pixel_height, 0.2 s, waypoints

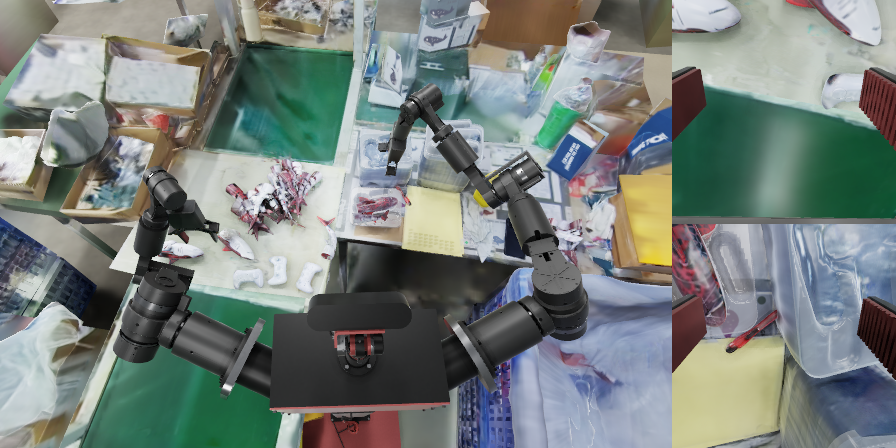R 171 1105 835, -4 97 25, 13 -25 96, 86. L -460 1110 535, -2 100 0, 100 2 4, 86. Camera 1318, -2 88 47, 100 2 0

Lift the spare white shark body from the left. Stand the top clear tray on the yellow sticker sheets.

R387157221506488493500 L202240208
